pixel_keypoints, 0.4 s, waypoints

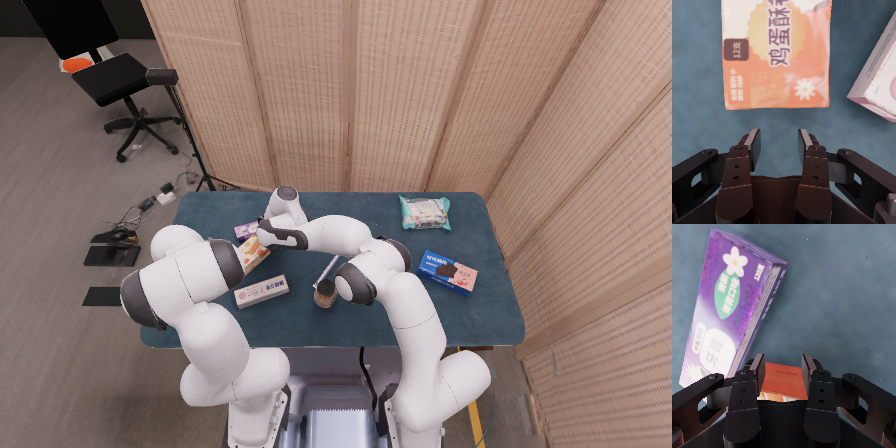R -277 52 1402, -35 47 81, 72 68 -8, 33. L -464 225 1275, 7 47 88, 77 54 -35, 34. Camera 1243, 2 -57 -82

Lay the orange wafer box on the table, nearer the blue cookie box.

R435508501423520501434537500 L369569523387592522378579522
